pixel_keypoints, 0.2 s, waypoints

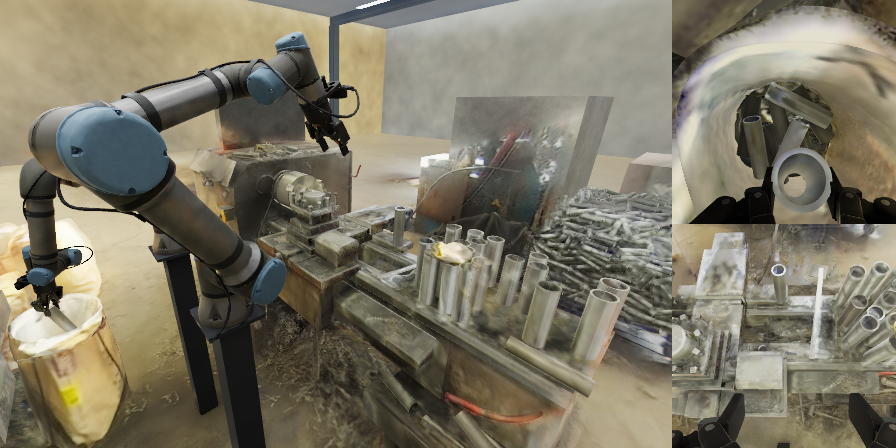R 0 -214 932, 37 69 63, 65 29 -70, 88. L -1289 395 1414, -9 93 37, -2 -37 93, 44. Camera 1496, 0 -93 -37

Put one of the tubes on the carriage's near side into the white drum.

L211592497225617504209634490
